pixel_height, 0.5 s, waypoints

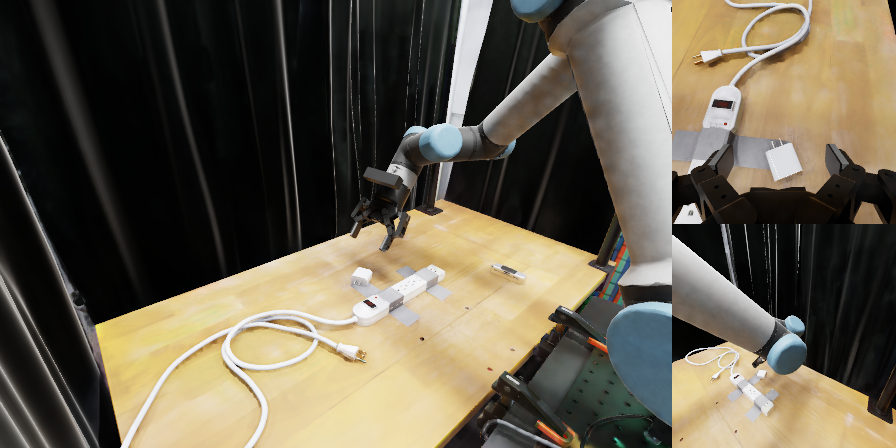R 83 401 726, -45 77 -45, -71 0 70, 85. Camera 515, 1 44 90, 100 -1 0

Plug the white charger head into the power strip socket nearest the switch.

R361258059491461506500
